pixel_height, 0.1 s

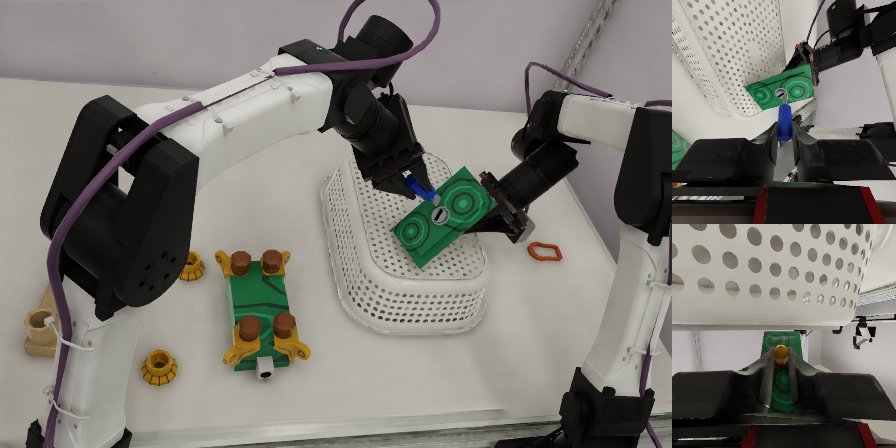R 294 603 615, -64 69 -33, 46 0 -89, 22. L 202 499 577, 64 67 37, 71 -70 1, 21. Camera 731, 14 71 69, 98 -19 0

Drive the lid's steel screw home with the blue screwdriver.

R454225128500500500478 L416188226512512506479
